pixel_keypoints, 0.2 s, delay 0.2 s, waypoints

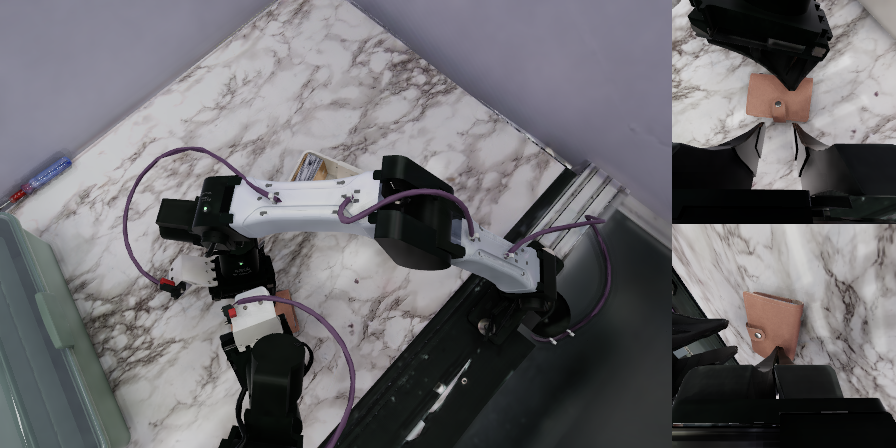R -121 132 715, -6 78 62, -31 -61 73, 0. L -109 187 661, -26 -41 87, 94 -33 12, 37. Camera 752, 0 -31 -95

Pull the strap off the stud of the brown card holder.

R425535498430622496426605501 L437761510446663507415679510
